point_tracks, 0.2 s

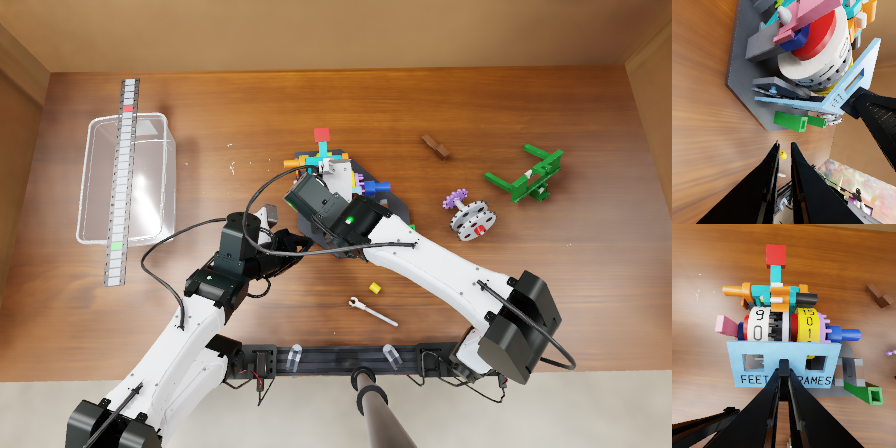R 0 -38 774, -4 -25 97, 100 -8 2, 10. L -65 43 801, 65 -21 73, 60 -44 -66, 14. Camera 894, -1 -30 -95
0: (338.8, 219.3, 0.658)
1: (328.5, 205.7, 0.774)
2: (343.2, 204.5, 0.775)
10: (260.0, 260.4, 0.713)
11: (309.7, 240.9, 0.790)
12: (300.9, 247.5, 0.812)

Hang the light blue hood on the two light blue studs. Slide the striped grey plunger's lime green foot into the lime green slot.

0: (338.9, 219.3, 0.658)
1: (331.0, 205.5, 0.774)
2: (340.8, 204.7, 0.774)
10: (262.8, 262.6, 0.717)
11: (313.6, 245.0, 0.791)
12: (304.5, 251.0, 0.814)
